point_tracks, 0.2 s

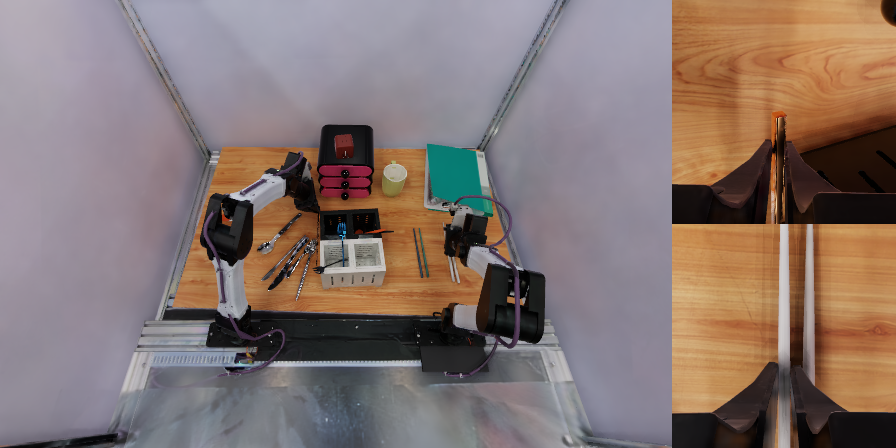R 380 73 1020, 2 -17 98, 100 -1 -2, 6. L -68 -55 1061, 40 16 90, 90 -23 -36, 7. Camera 943, -2 -52 -86
0: (462.3, 255.4, 0.902)
1: (444.4, 245.6, 1.020)
2: (452.2, 245.5, 1.020)
10: (299.2, 200.8, 0.953)
11: (320.2, 207.5, 1.056)
12: (313.4, 209.5, 1.066)

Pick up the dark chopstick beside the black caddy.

0: (462.3, 255.4, 0.902)
1: (445.3, 245.6, 1.020)
2: (451.3, 245.5, 1.020)
10: (299.4, 200.7, 0.954)
11: (319.4, 207.9, 1.058)
12: (314.4, 209.3, 1.065)
